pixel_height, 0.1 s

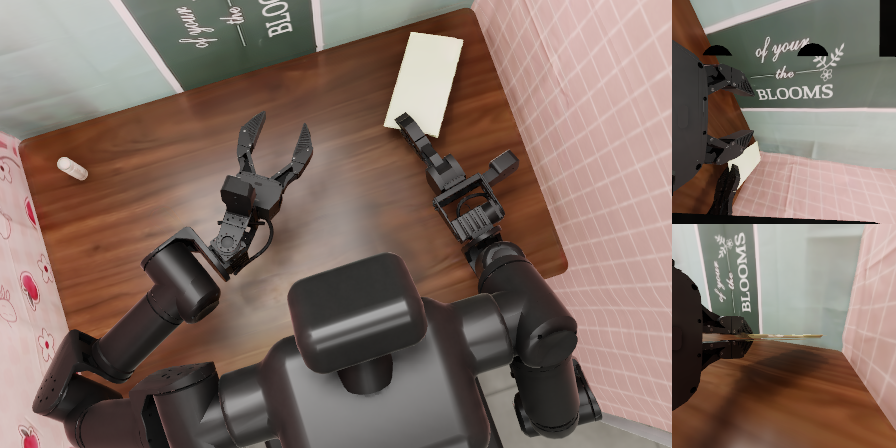R 136 1278 391, -50 26 82, 19 96 -18, 8. L -88 1136 347, 28 21 93, 96 0 -29, 70. Camera 1353, 0 99 15, 100 0 0

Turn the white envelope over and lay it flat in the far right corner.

R404122072496504507492 L284123216500500500501
